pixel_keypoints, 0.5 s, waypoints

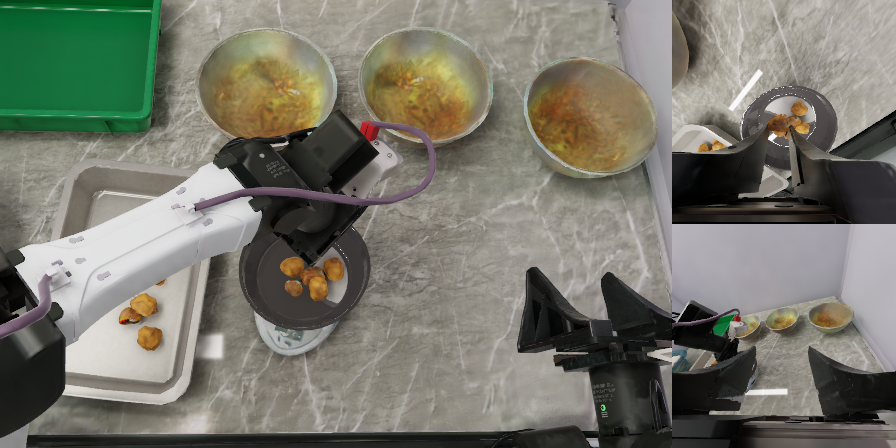R 232 53 613, -4 -94 33, 94 8 32, 82. L -29 17 802, 23 12 97, 69 68 -25, 29. Camera 848, 8 -37 -93

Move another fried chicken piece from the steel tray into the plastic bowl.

R764779500 L450515537490546533466512531
